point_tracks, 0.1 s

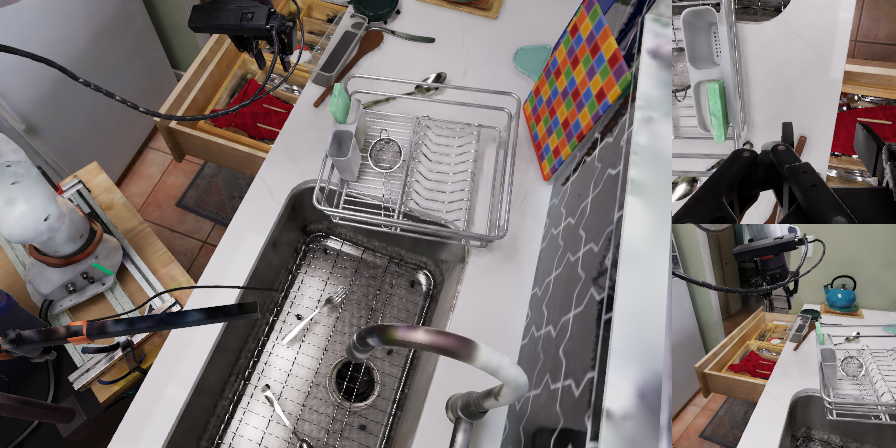R -120 -309 890, 20 50 84, -94 -16 32, 50. Camera 1135, 0 -45 -89
0: (252.7, 8.9, 0.789)
1: (290.6, 65.4, 0.879)
2: (258.5, 63.6, 0.901)

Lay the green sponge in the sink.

0: (278.7, 12.4, 0.781)
1: (317.6, 67.1, 0.869)
2: (284.4, 67.9, 0.893)
